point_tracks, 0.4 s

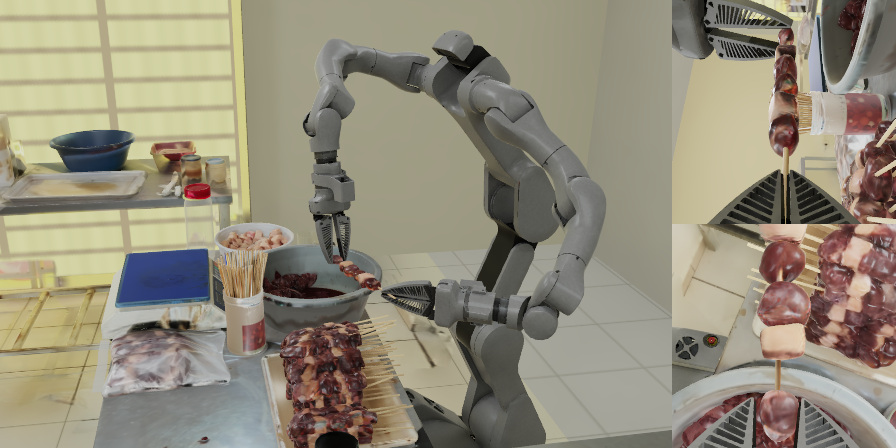R 1 82 1738, 10 98 17, -86 17 -47, 30. L 116 155 1558, -94 -11 33, 1 94 34, 2. Camera 905, 0 -94 -34
0: (331.6, 209.7, 1.718)
1: (344.9, 254.8, 1.750)
2: (327.8, 258.6, 1.727)
10: (440.3, 300.8, 1.518)
11: (387.6, 297.4, 1.561)
12: (387.8, 288.4, 1.554)

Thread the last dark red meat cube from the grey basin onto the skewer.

0: (333.8, 210.8, 1.708)
1: (346.8, 256.1, 1.741)
2: (330.3, 259.9, 1.718)
10: (440.3, 300.8, 1.518)
11: (387.6, 296.9, 1.561)
12: (387.8, 288.8, 1.554)
